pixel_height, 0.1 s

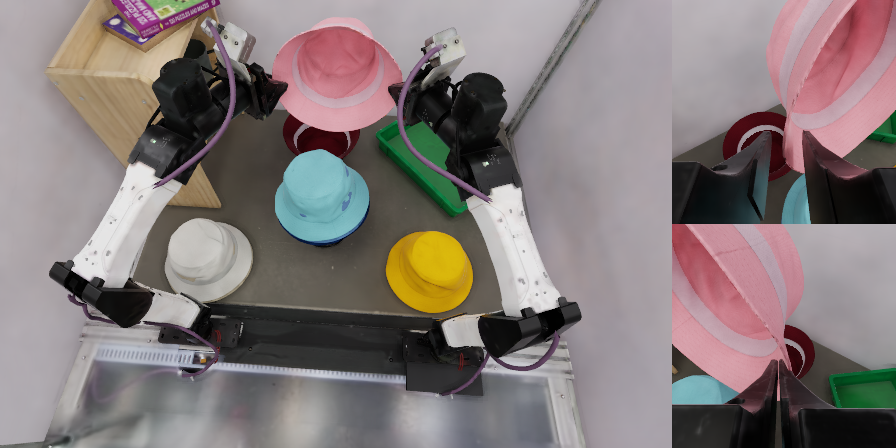R 113 479 542, -52 1 85, 85 1 52, 1. L -111 475 554, 62 2 79, 79 1 -62, 25. Camera 958, 0 88 47, 100 0 0

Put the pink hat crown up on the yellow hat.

R395088479500500500499 L280080483502501499495
